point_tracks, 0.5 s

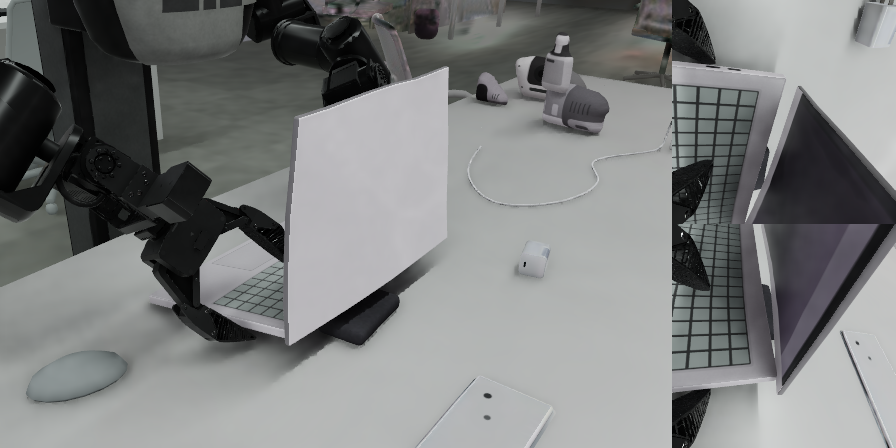R -67 94 748, 70 57 43, -41 81 -41, 92. L 61 18 914, 15 92 -36, -49 -25 -84, 92. Camera 443, 3 -90 -43
0: (196.9, 247.2, 0.696)
1: (299.7, 264.2, 0.771)
2: (256.1, 347.8, 0.724)
10: (364.5, 161.9, 0.957)
11: (360.7, 227.1, 0.867)
12: (394.7, 245.3, 0.961)

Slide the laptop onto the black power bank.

0: (200.4, 248.0, 0.680)
1: (304.3, 259.0, 0.757)
2: (265.4, 346.6, 0.713)
10: (353.4, 163.4, 0.927)
11: (346.9, 227.9, 0.833)
12: (383.0, 250.4, 0.926)
